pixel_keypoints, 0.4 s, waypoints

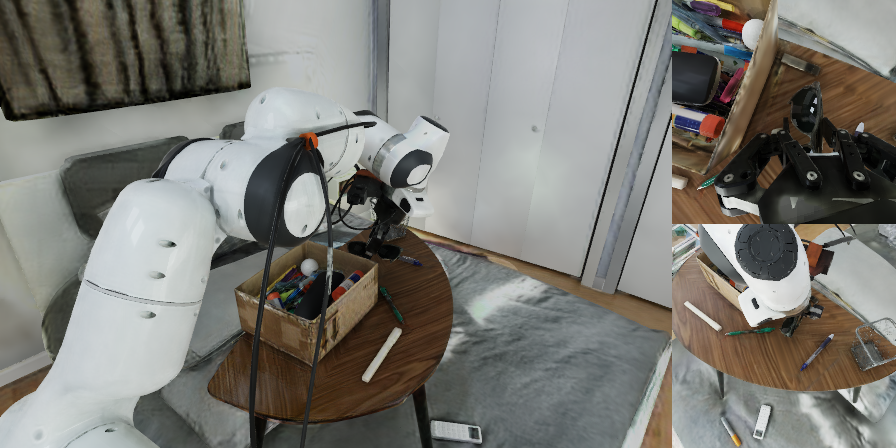R 78 68 992, -36 77 52, 24 -46 85, 47. Camera 583, -5 -89 -45

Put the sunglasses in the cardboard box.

R536430437517503445517496413
